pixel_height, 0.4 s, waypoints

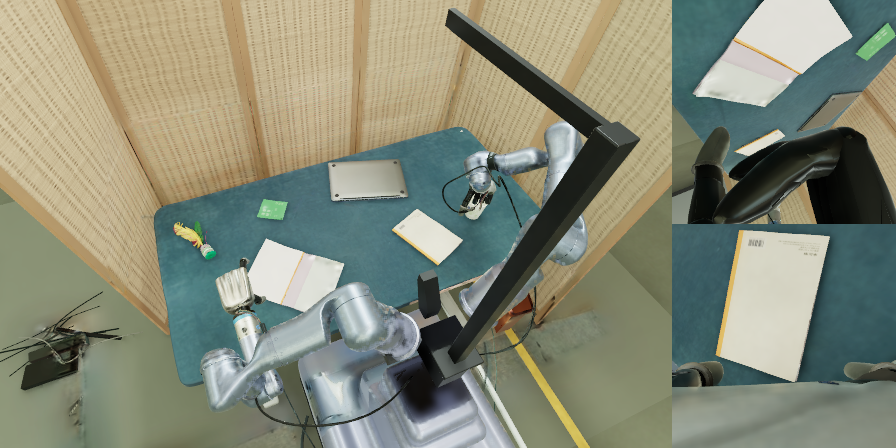R 445 1034 860, -45 89 -12, 50 35 79, 89, tips -14 74 132, -27 154 143, -33 74 91, -46 79 77, -59 77 63. L -224 963 531, 38 71 59, -46 -41 79, 96, tips 8 79 128, 13 165 131, 34 86 85, 42 90 61, 54 91 47. Camera 1172, 0 80 61, 100 -1 0

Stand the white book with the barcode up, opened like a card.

R458232065471529514507t500500500i500500500
